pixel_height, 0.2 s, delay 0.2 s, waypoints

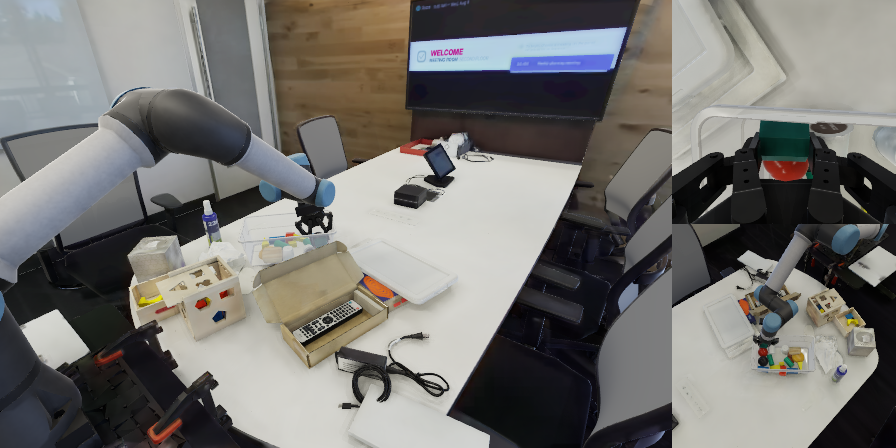R -75 561 1003, 21 98 -4, -97 21 -16, 38. Camera 636, -1 45 89, 100 3 0

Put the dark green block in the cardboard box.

R319235091500500500462
